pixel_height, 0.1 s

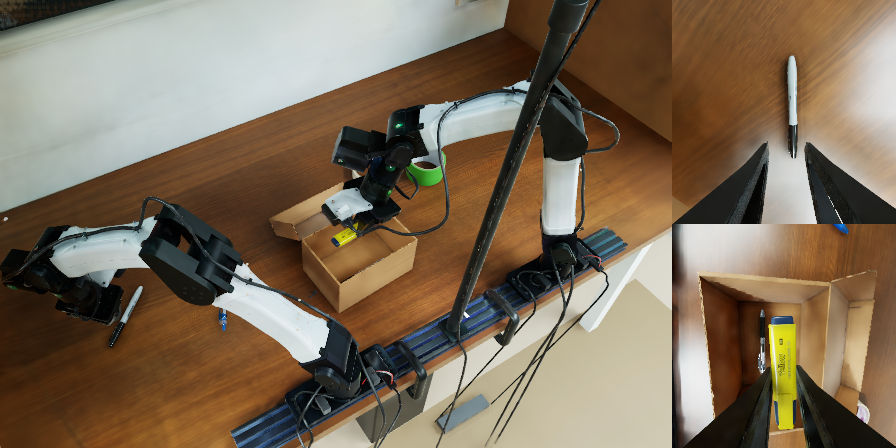R 44 918 753, -29 95 -8, -58 -11 81, 23. L -428 983 598, 4 97 25, 97 2 -22, 35. Camera 1045, 0 77 64, 100 0 0

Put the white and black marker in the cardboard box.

R361243077499502494477 L119314036499498496500
